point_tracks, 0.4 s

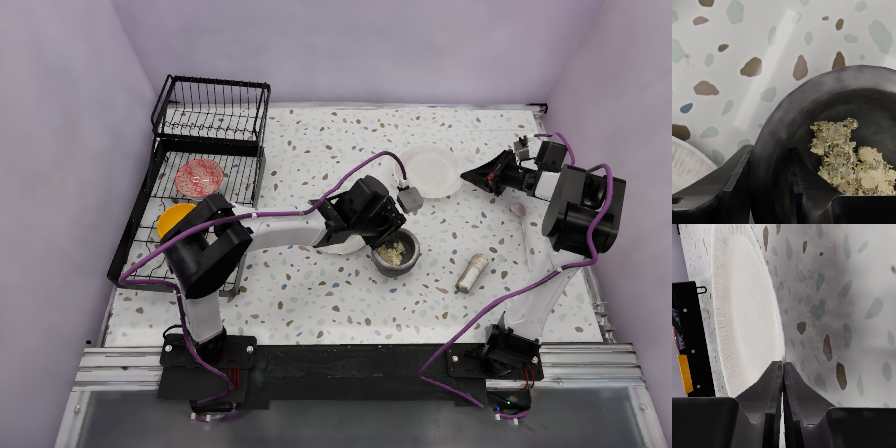R 334 -128 1084, -67 -36 65, 41 55 72, 3. L 122 20 974, 68 2 73, 44 78 -44, 19. Camera 942, 1 -49 -87
0: (510.1, 188.4, 1.006)
1: (465.6, 171.2, 1.076)
2: (467.2, 176.9, 1.092)
10: (355.1, 232.0, 0.887)
11: (393.3, 239.4, 0.966)
12: (384.9, 225.9, 0.983)

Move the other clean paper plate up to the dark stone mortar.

0: (504.9, 210.9, 0.968)
1: (459.1, 189.6, 1.032)
2: (460.4, 194.1, 1.048)
10: (355.1, 232.0, 0.887)
11: (391.2, 236.0, 0.970)
12: (386.9, 229.2, 0.979)
